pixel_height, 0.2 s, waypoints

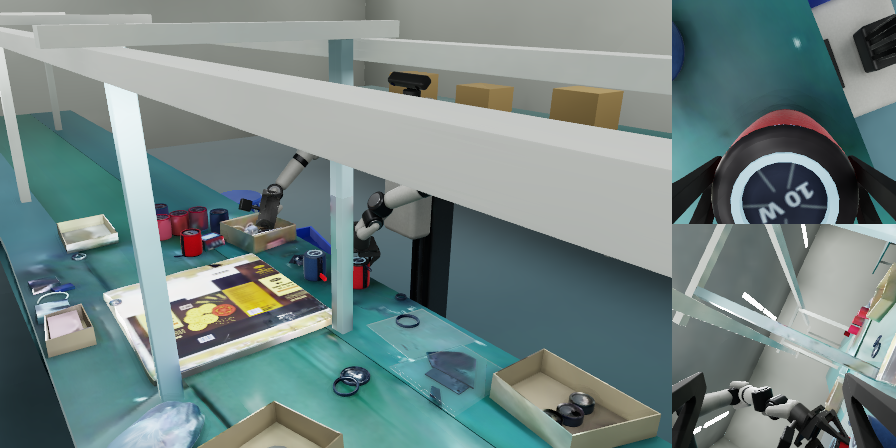R -241 659 1978, 7 -43 -90, -20 88 -43, 90. L 71 786 1769, -8 94 34, 97 0 22, 76. Camera 859, 0 34 94, 100 0 0

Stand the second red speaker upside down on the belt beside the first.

R270207203501500500501 L358262081500500500486
